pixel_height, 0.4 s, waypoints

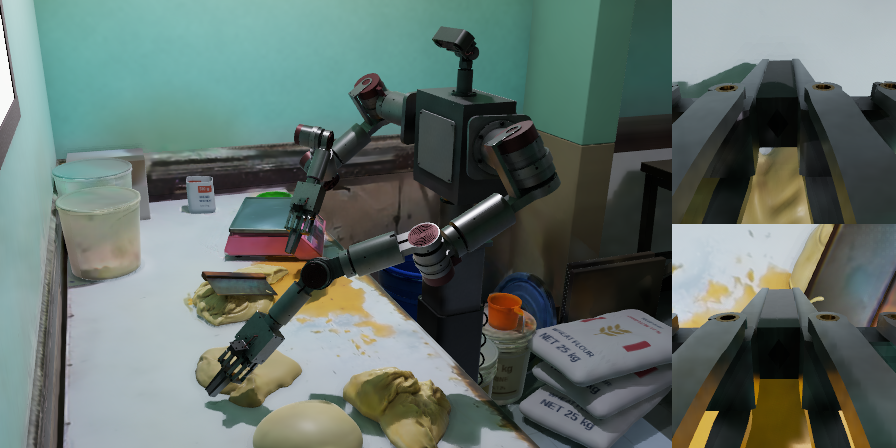R -130 742 1826, -30 79 -53, -87 0 50, 0. L -275 873 1313, -66 74 -13, -54 -35 77, 0. Camera 907, 0 34 94, 100 0 0

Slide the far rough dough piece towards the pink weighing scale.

R291249165500500500501 L219384024501500500500
